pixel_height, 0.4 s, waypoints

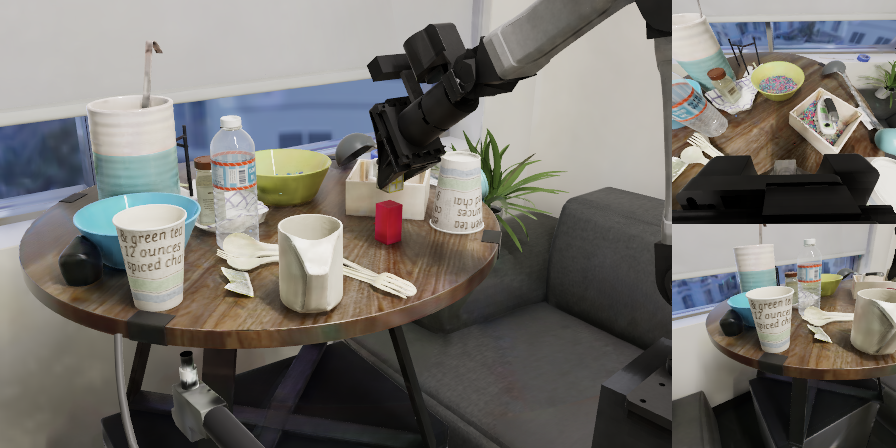R 80 307 974, -48 59 65, 81 1 59, 26. Camera 405, 0 36 93, 100 0 0

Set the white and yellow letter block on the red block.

R390196073499500498474
